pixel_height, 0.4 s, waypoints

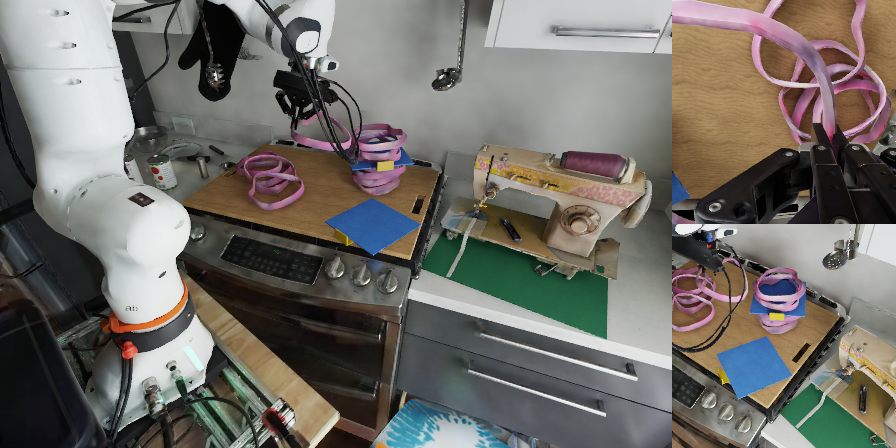R -127 354 985, -26 94 21, -96 -28 8, 6. Camera 646, -1 59 81, 100 2 0

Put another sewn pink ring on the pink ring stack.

R327118310495442485494
